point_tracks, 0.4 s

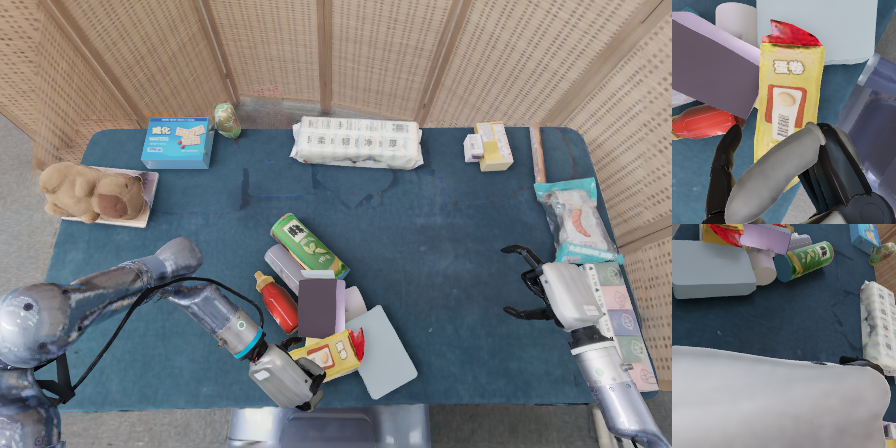R 307 104 652, -75 4 66, -10 -99 -5, 97, tips -34 77 130, -50 160 130, -43 84 83, -61 79 76, -73 80 61. L -51 265 678, 19 17 97, 44 87 -24, 91, tips 20 78 135, 31 158 141, 29 76 82, 46 81 73, 59 83 56. Camera 858, 0 -36 -93
0: (586.8, 286.5, 0.572)
1: (508.8, 313.3, 0.655)
2: (503.9, 249.4, 0.649)
3: (-0.034, 0.077, 0.130)
4: (-0.050, 0.160, 0.130)
5: (-0.043, 0.084, 0.083)
6: (-0.061, 0.079, 0.076)
7: (-0.073, 0.080, 0.061)
10: (288.8, 380.6, 0.562)
11: (321.6, 394.1, 0.665)
12: (296.8, 337.0, 0.692)
13: (0.020, 0.078, 0.135)
14: (0.031, 0.158, 0.141)
15: (0.029, 0.076, 0.082)
16: (0.046, 0.081, 0.073)
17: (0.059, 0.083, 0.056)

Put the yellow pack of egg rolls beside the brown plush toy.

10: (294.8, 376.0, 0.594)
11: (324.7, 389.0, 0.697)
12: (301.8, 336.0, 0.723)
